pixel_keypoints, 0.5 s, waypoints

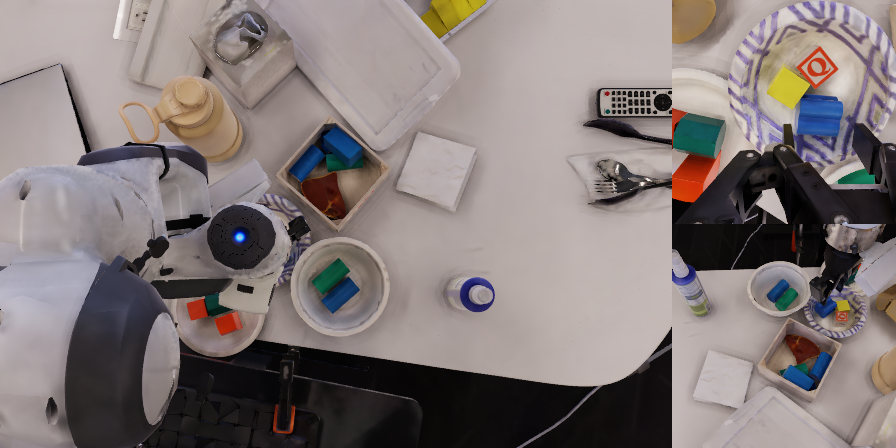R -102 41 1101, -1 8 100, 85 -52 5, 50. Camera 1177, 0 -8 -100

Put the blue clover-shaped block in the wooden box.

R432536530421558527457525527
